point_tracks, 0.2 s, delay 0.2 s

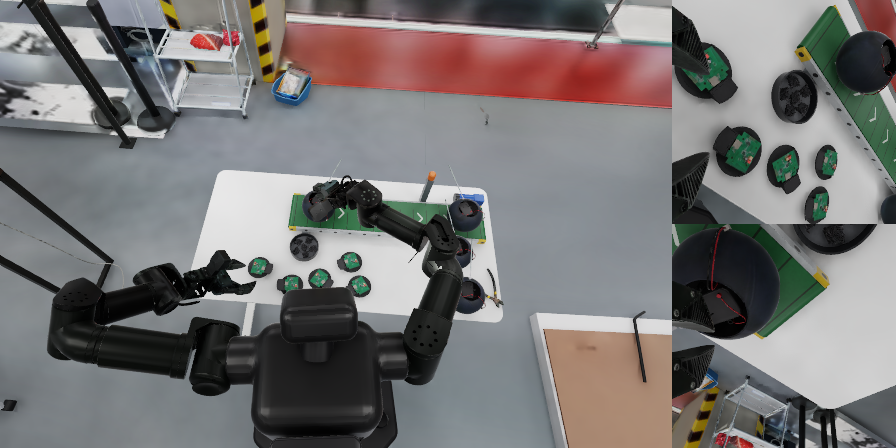R -70 -116 1434, -45 -9 89, -49 -80 -33, 14. L -296 175 1329, 56 -2 83, 59 71 -38, 72. Camera 1395, 1 -48 -88
0: (331.5, 193.6, 1.328)
1: (319.7, 196.8, 1.440)
2: (315.0, 189.2, 1.428)
10: (223.3, 279.2, 1.230)
11: (257.9, 284.4, 1.311)
12: (244.4, 264.4, 1.347)

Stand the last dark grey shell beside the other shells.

0: (327.4, 193.8, 1.365)
1: (316.3, 197.1, 1.477)
2: (311.6, 189.4, 1.466)
10: (223.3, 279.2, 1.230)
11: (257.8, 284.4, 1.311)
12: (244.4, 264.4, 1.347)
